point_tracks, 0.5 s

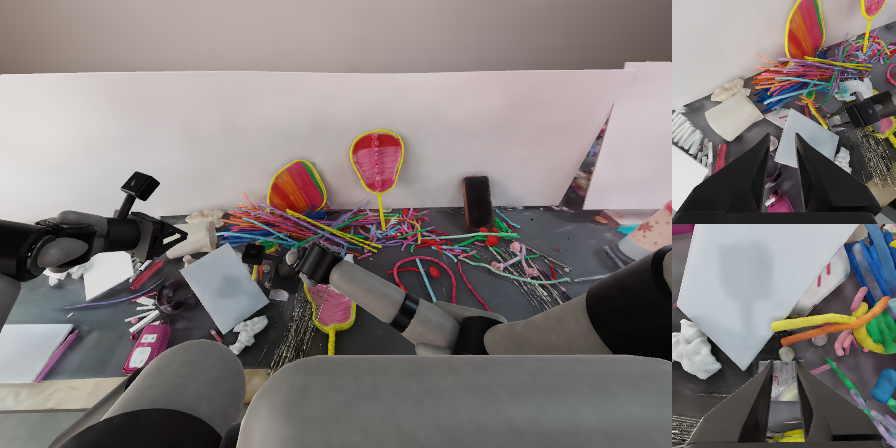R -159 148 645, -57 49 66, 10 -76 65, 26. L -332 20 526, 32 2 95, 91 29 -31, 30. Base. Camera 592, 0 -70 -71
0: (295.4, 264.1, 0.565)
1: (271.2, 290.5, 0.630)
2: (276.0, 274.1, 0.660)
10: (109.2, 234.7, 0.412)
11: (185.1, 237.4, 0.518)
12: (168.1, 230.2, 0.534)
base: (0.000, 0.000, 0.000)

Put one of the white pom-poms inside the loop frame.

0: (292.6, 264.9, 0.573)
1: (269.0, 291.2, 0.637)
2: (273.6, 275.0, 0.667)
10: (109.2, 234.7, 0.412)
11: (185.2, 237.4, 0.518)
12: (168.1, 230.2, 0.534)
